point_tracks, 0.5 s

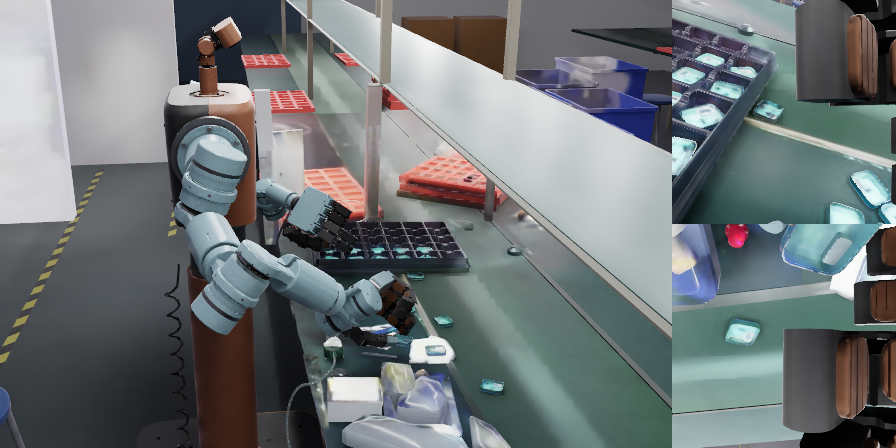R 135 233 1603, 68 72 -11, -56 42 -71, 34, tips -67 -73 106, -79 -122 115, -52 -124 110, -14 -82 62, 5 -92 54. L 5 55 1961, 56 52 64, 76 -3 -64, 57, tips -73 73 108, -83 141 115, -59 151 113, -12 83 61, 8 92 54. Camera 853, 0 -94 -34
0: (361.4, 293.9, 1.617)
1: (407.3, 329.4, 1.622)
2: (394.4, 342.9, 1.584)
3: (-0.067, -0.073, 0.106)
4: (-0.079, -0.122, 0.115)
5: (-0.052, -0.124, 0.110)
6: (-0.014, -0.082, 0.062)
7: (0.005, -0.092, 0.054)
10: (310.7, 220.7, 1.884)
11: (349.9, 245.3, 1.936)
12: (326.6, 245.6, 1.986)
13: (-0.073, 0.073, 0.108)
14: (-0.083, 0.141, 0.115)
15: (-0.059, 0.151, 0.113)
16: (-0.012, 0.083, 0.061)
17: (0.008, 0.092, 0.054)

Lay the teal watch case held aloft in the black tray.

0: (361.2, 295.7, 1.616)
1: (406.9, 331.5, 1.620)
2: (394.8, 344.2, 1.584)
3: (-0.067, -0.073, 0.107)
6: (-0.014, -0.081, 0.062)
10: (296.7, 219.8, 1.834)
11: (346.8, 234.9, 1.853)
12: (331.3, 233.4, 1.924)
13: (-0.073, 0.074, 0.108)
14: (-0.082, 0.140, 0.115)
17: (0.008, 0.092, 0.053)
